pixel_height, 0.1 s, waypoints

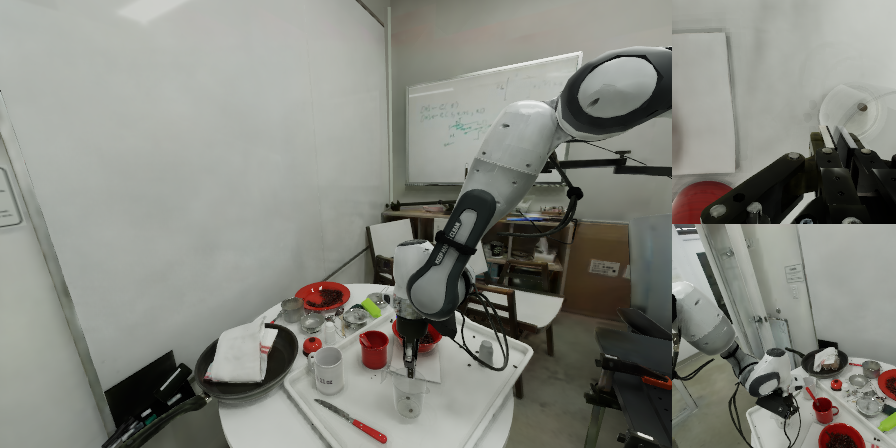R 159 553 573, -4 99 -11, -36 -11 -93, 4. Camera 649, -1 25 97, 100 6 0

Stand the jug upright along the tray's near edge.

R412372101501500500496
